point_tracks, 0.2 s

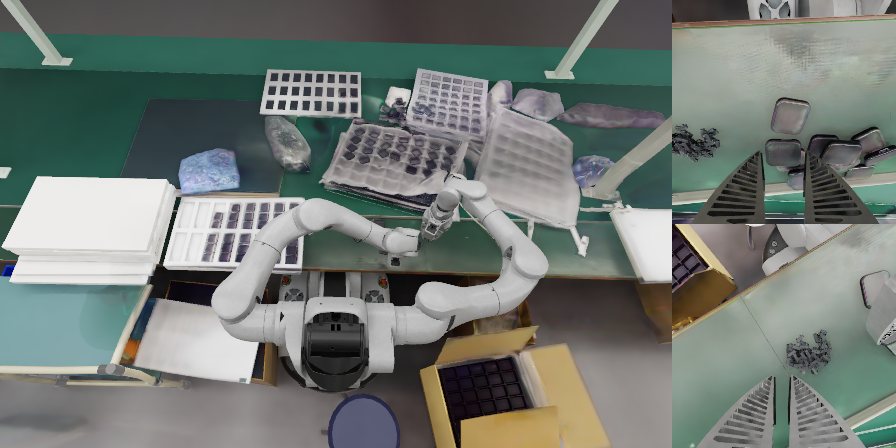R 363 53 1408, -1 48 88, -85 -46 24, 16. L 206 50 1426, -4 -3 100, -99 -10 -4, 49. Camera 1311, 1 -47 -88
0: (435.3, 222.8, 1.303)
1: (431.6, 239.4, 1.404)
2: (423.4, 235.2, 1.413)
10: (393.4, 238.5, 1.306)
11: (378.9, 235.5, 1.425)
12: (395.9, 237.1, 1.428)

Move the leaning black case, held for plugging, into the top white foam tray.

0: (435.3, 222.8, 1.303)
1: (431.7, 239.4, 1.404)
2: (423.3, 235.1, 1.413)
10: (393.2, 239.2, 1.312)
11: (378.5, 236.3, 1.431)
12: (395.7, 238.0, 1.434)
